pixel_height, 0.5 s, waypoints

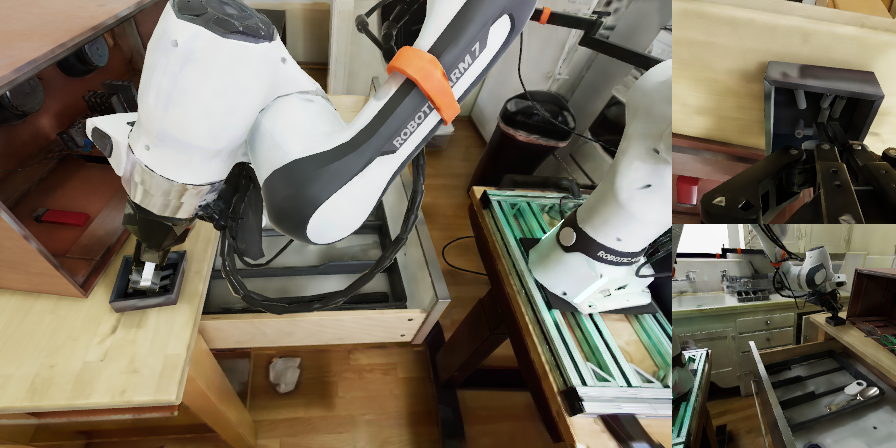R -233 378 233, -48 88 -8, 19 2 -98, 6. Camera 414, 4 74 67, 100 -6 0

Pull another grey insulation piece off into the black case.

R141277036498501502515
